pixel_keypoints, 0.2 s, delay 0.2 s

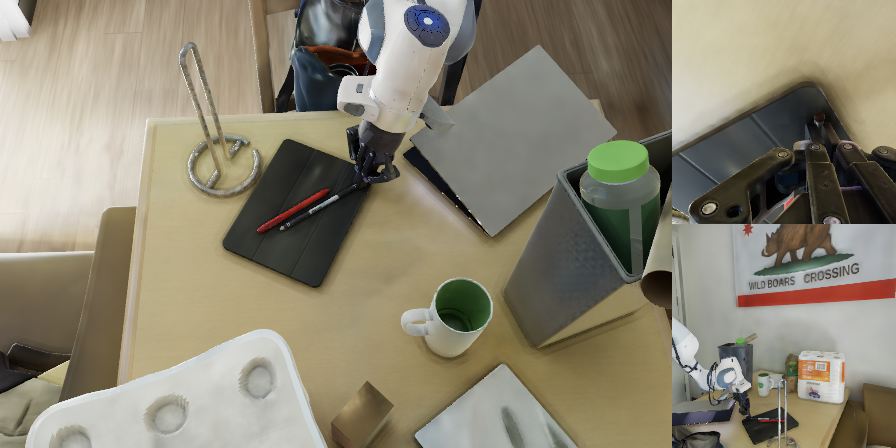R 46 -80 1106, -23 57 79, 55 74 -38, 6. Camera 974, 0 -46 -89

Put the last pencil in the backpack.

R549311455527374464533387466
